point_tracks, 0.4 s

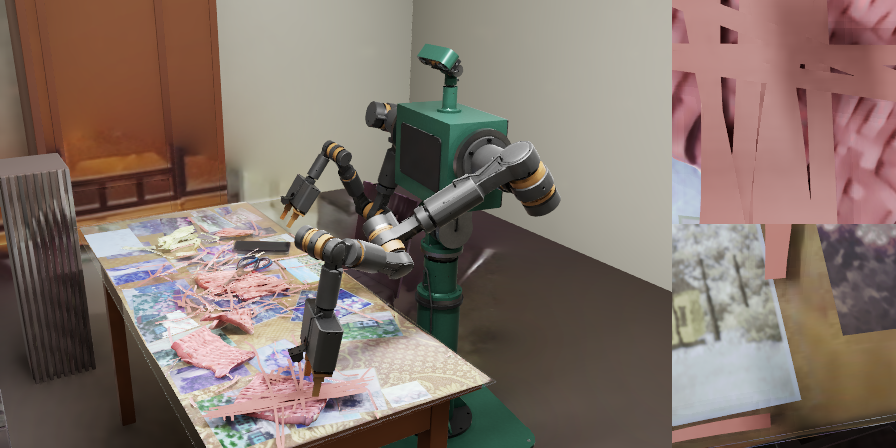R -165 -14 2319, -52 85 13, -33 -34 88, 72. L -48 314 1401, -17 94 30, -24 -33 91, 68. Camera 832, 0 -94 -34
0: (305.0, 189.2, 2.302)
1: (290.4, 224.7, 2.278)
2: (282.9, 215.4, 2.359)
10: (321.7, 326.8, 1.366)
11: (307.5, 368.6, 1.442)
12: (316.8, 392.2, 1.361)

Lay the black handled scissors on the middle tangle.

0: (305.0, 189.2, 2.303)
1: (290.4, 224.6, 2.278)
2: (282.9, 215.3, 2.359)
10: (321.5, 320.0, 1.362)
11: (307.2, 362.6, 1.437)
12: (316.4, 385.6, 1.357)
